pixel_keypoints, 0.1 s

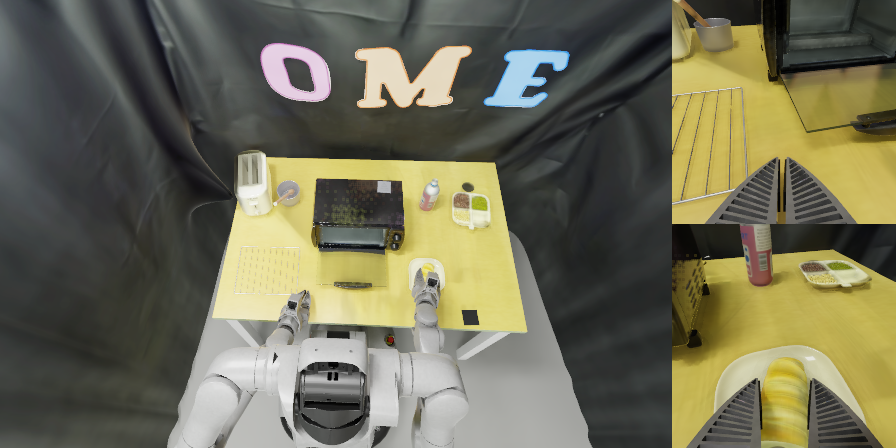R 368 200 1522, 24 -37 90, 95 26 -15, 52. L -118 272 1470, 20 -36 91, 97 21 -13, 5. Camera 1451, -1 -49 -87

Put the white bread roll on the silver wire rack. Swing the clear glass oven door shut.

R590597500583571499598577501 L469624506480599506477598505
